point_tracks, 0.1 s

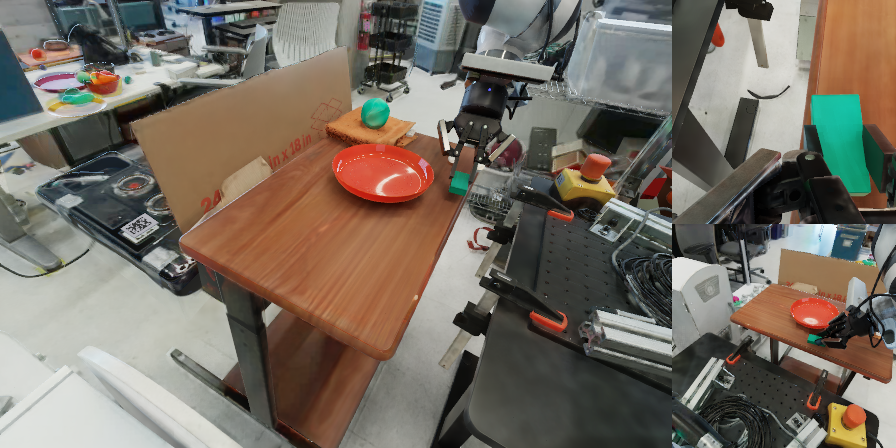R 229 -90 597, -31 95 -5, -93 -29 22, 29. Camera 347, 6 -76 -64
0: (480.6, 113.5, 0.604)
1: (475.6, 178.3, 0.592)
2: (448.4, 171.4, 0.603)

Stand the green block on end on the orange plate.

0: (491.7, 94.4, 0.579)
1: (479.5, 159.7, 0.569)
2: (467.6, 157.1, 0.574)
